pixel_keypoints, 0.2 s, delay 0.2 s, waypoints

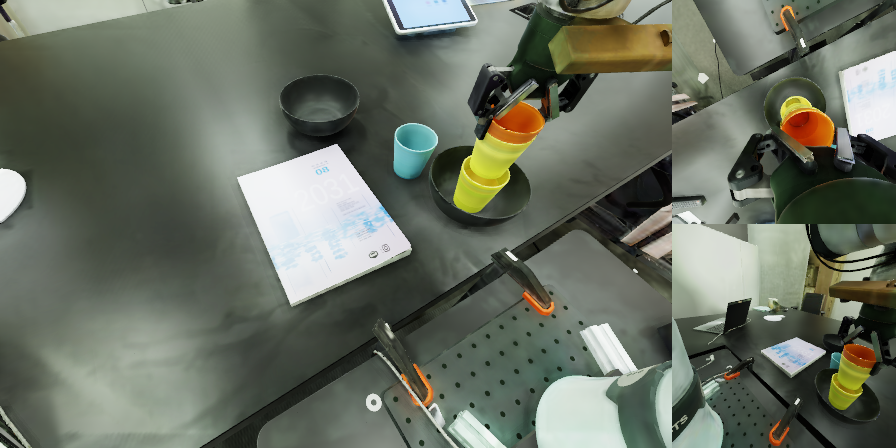R 251 -135 484, -3 58 82, -100 6 -8, 77. Camera 473, 2 -58 -82

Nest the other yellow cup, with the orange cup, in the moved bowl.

R686303618667402591634404598
